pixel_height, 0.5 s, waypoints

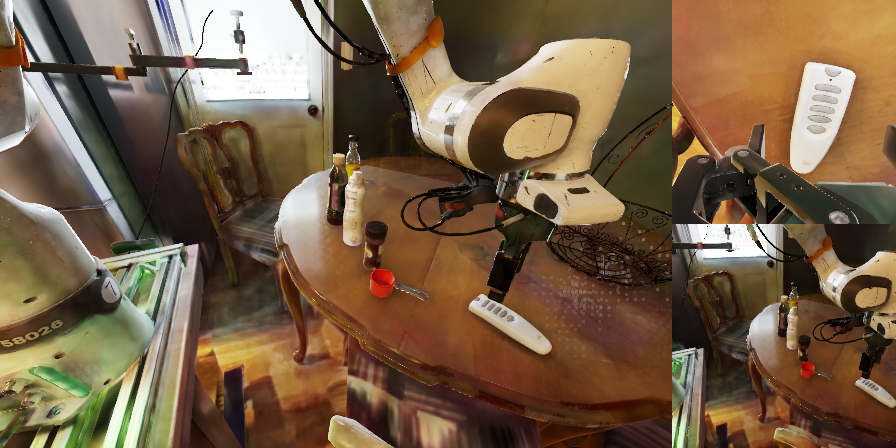R 296 318 295, 9 99 -5, 69 -3 73, 86. Camera 412, 1 55 84, 100 -1 0

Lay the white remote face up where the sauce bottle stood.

R516297074498521502499
